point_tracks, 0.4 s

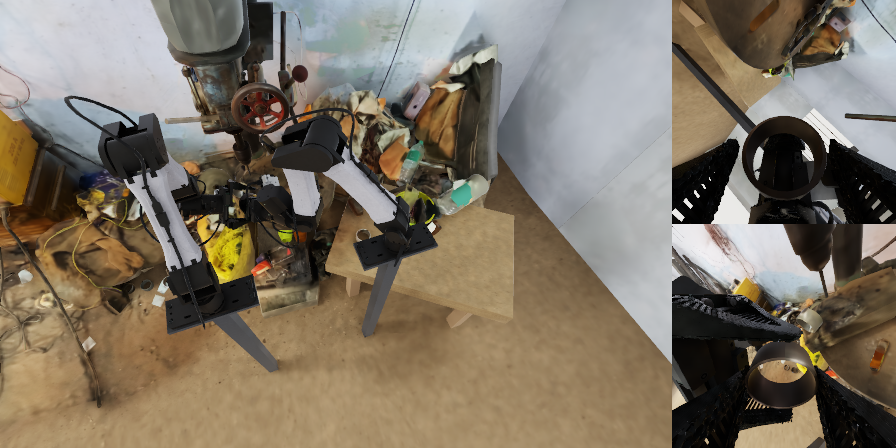R -254 -61 978, -73 -23 64, 68 -13 72, 62. L -256 -60 979, 86 -4 51, 9 -97 -23, 93. Camera 1240, 0 -54 -84
0: (276.1, 212.0, 0.900)
1: (239.6, 205.1, 0.948)
2: (263.3, 202.6, 1.007)
10: (209.3, 204.6, 0.918)
11: (251.9, 185.5, 0.966)
12: (250.8, 222.4, 0.992)

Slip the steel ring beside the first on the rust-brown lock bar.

0: (276.1, 212.0, 0.900)
1: (245.8, 204.5, 0.963)
2: (257.7, 203.2, 0.993)
10: (209.1, 203.3, 0.920)
11: (251.4, 183.9, 0.968)
12: (250.3, 220.8, 0.997)
